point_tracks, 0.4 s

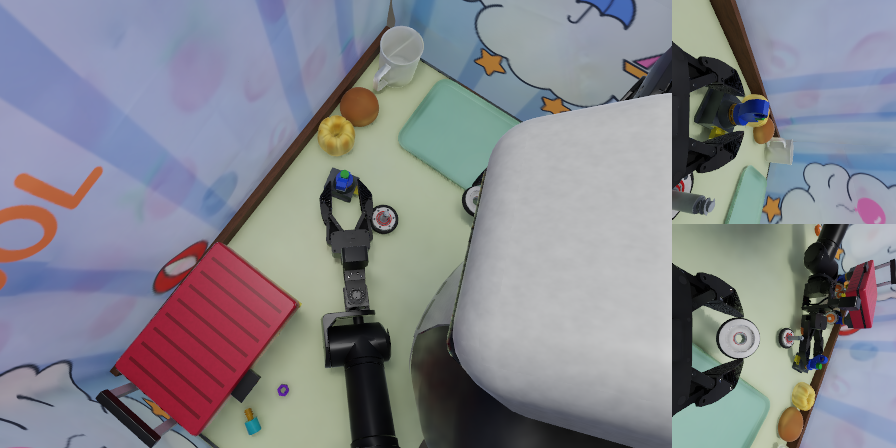R 296 -47 805, -77 22 60, -12 -97 20, 67. L 18 -89 852, -8 -96 28, 100 -8 2, 55. Camera 871, 0 -21 -98
0: (540.5, 185.3, 0.733)
1: (482.1, 221.7, 0.796)
2: (473.9, 181.6, 0.814)
10: (349.2, 235.9, 0.818)
11: (361.2, 182.2, 0.852)
12: (327.2, 184.8, 0.851)

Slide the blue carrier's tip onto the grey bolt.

0: (540.5, 185.4, 0.733)
1: (481.3, 218.0, 0.798)
2: (474.6, 185.0, 0.812)
10: (349.1, 235.3, 0.820)
11: (353.8, 182.3, 0.854)
12: (334.4, 183.8, 0.853)
